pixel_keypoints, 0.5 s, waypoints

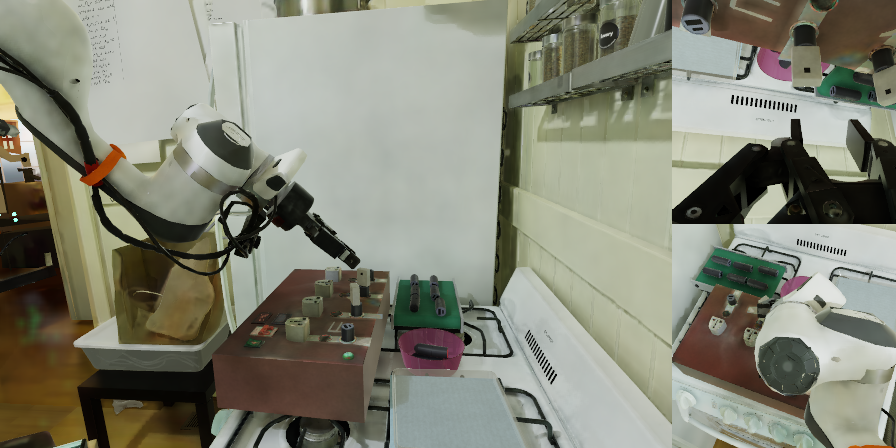R 24 58 702, 73 63 25, -15 -21 97, 37. Camera 420, -4 -98 -20

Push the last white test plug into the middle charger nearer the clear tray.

R446432464496521445490506482
